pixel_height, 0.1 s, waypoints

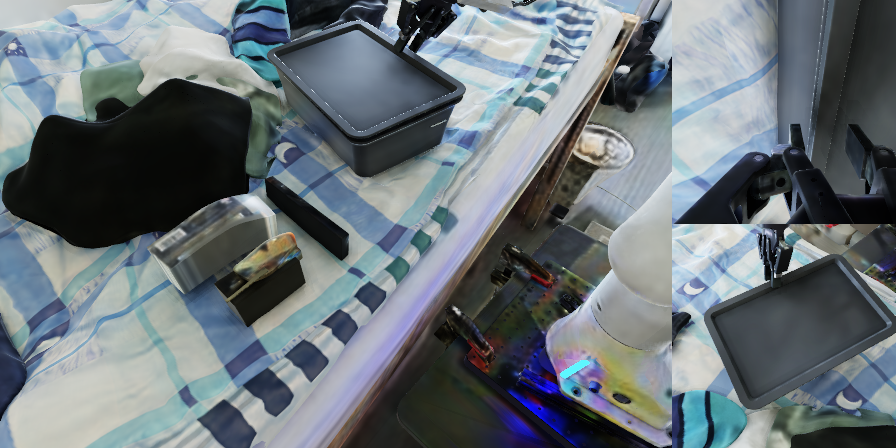R 133 440 843, -45 89 1, -79 -39 -47, 37. Camera 563, -3 76 64, 100 3 0

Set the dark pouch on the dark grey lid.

R414036145500500500499
